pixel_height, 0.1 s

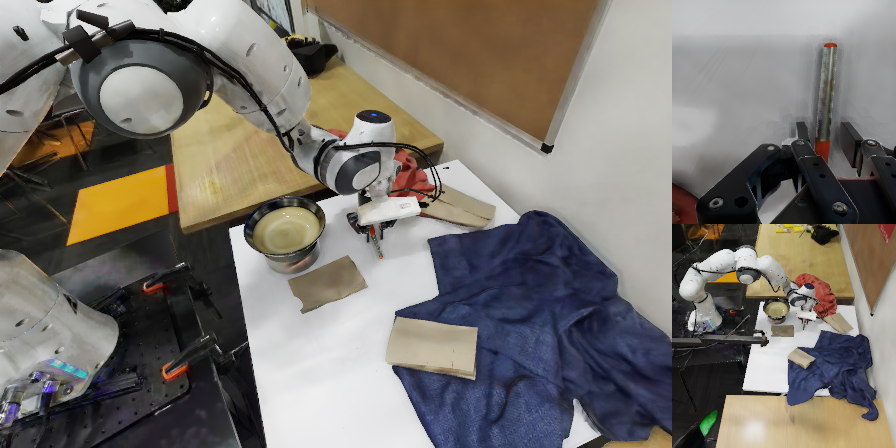R 41 670 609, 0 100 0, -98 0 -20, 33. Camera 683, -6 71 70, 100 9 0

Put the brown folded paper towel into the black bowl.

R375230043500504500499
